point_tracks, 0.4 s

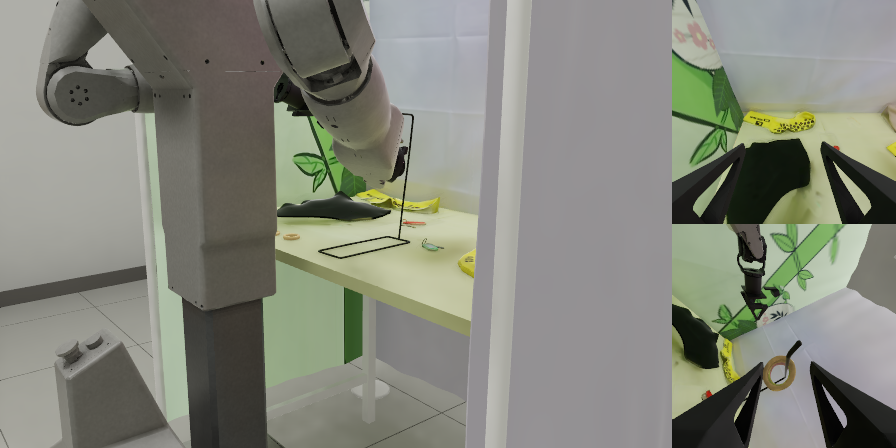R 61 -218 1238, -9 -53 84, 39 -80 -46, 55. L -18 -288 1593, 75 26 61, 60 13 -79, 89. Camera 338, -1 -98 -22
0: (375.3, 139.2, 1.137)
1: (359.3, 130.5, 1.256)
2: (374.7, 97.4, 1.221)
10: (291.7, 93.4, 1.520)
11: (341.8, 111.1, 1.550)
12: (316.5, 111.6, 1.636)

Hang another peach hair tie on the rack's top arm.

0: (386.7, 152.9, 1.114)
1: (369.0, 151.9, 1.237)
2: (389.2, 114.6, 1.208)
10: (291.0, 93.0, 1.521)
11: (341.1, 110.7, 1.551)
12: (315.8, 111.2, 1.637)
